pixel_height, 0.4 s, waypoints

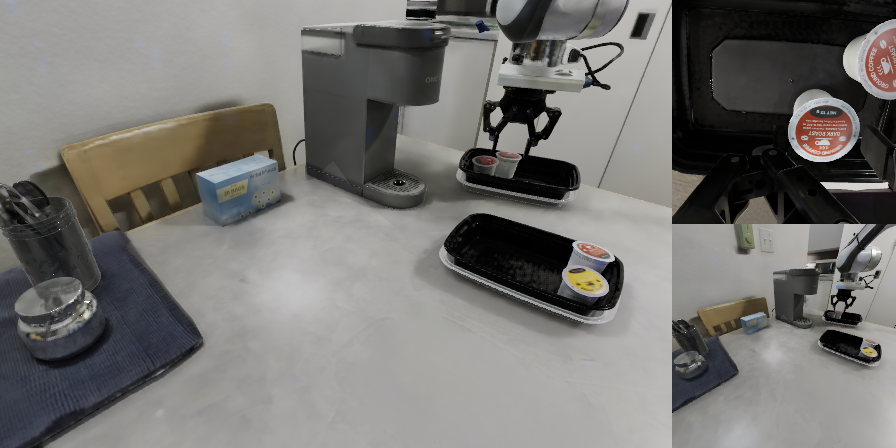R 363 292 751, -1 100 0, -93 0 38, 58. Camera 357, 0 53 85, 100 0 0

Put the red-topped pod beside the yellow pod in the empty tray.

R516138098498500499530
